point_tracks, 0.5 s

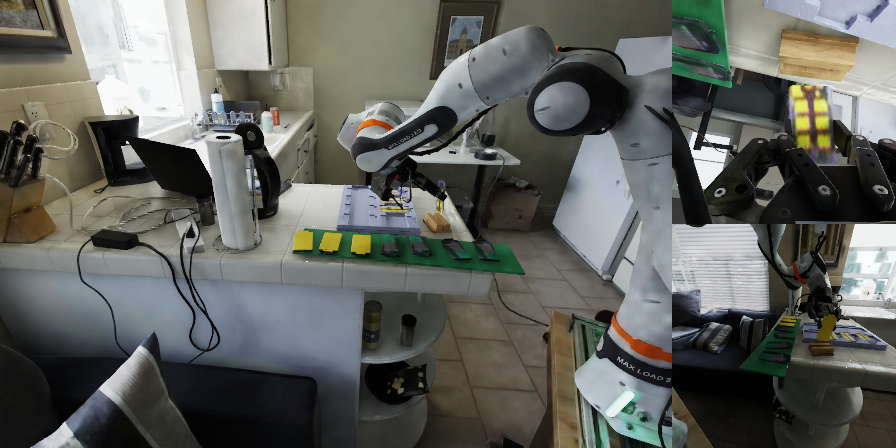R 300 -85 966, 82 50 27, -12 -32 94, 48. Camera 460, 1 -89 -45
0: (407.8, 172.3, 0.933)
1: (444.1, 197.6, 0.934)
2: (434.4, 192.2, 0.998)

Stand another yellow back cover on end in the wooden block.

0: (407.5, 172.7, 0.933)
1: (440.8, 196.1, 0.954)
2: (436.8, 193.8, 0.980)
